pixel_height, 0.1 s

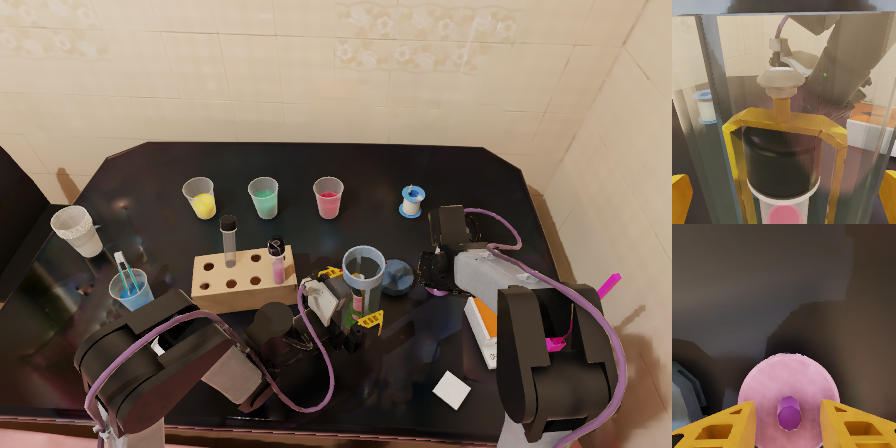R 217 746 483, 13 87 47, 97 -1 -25, 29. L 41 661 387, 80 2 61, 61 0 -80, 93. Camera 788, 0 77 64, 100 0 0

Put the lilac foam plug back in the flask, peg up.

R442274043501501500499 L360295126500499501500
